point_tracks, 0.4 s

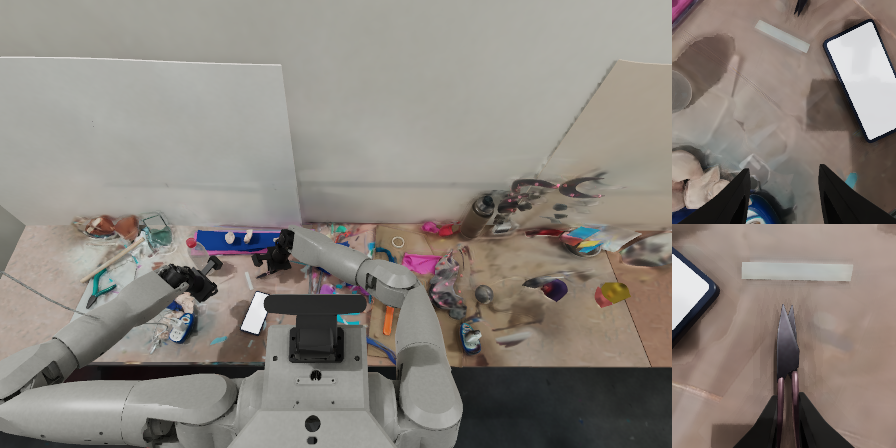R -249 179 1540, -44 62 65, -40 -78 48, 13. L -424 217 1351, 22 28 93, 74 57 -35, 42. Camera 1436, 1 -52 -85
0: (282.4, 252.5, 1.462)
1: (272.9, 274.0, 1.532)
2: (270.2, 266.9, 1.548)
10: (190.9, 283.1, 1.239)
11: (216.5, 294.0, 1.340)
12: (204.9, 282.5, 1.362)

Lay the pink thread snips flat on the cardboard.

0: (292.0, 249.1, 1.407)
1: (280.2, 269.0, 1.482)
2: (278.8, 262.7, 1.496)
10: (190.8, 283.1, 1.239)
11: (216.7, 294.2, 1.340)
12: (204.8, 282.3, 1.362)
